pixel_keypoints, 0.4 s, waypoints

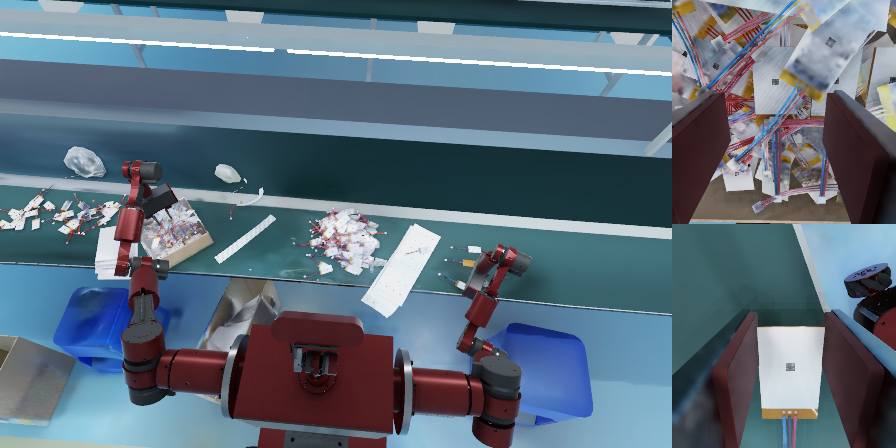R 506 242 1396, -1 53 85, -50 73 -47, 27. L -673 -21 1424, -2 53 85, 79 -51 34, 41. Camera 1335, 1 -53 -84

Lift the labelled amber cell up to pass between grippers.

R642575498633588496630600500 L318465501340485502322499500
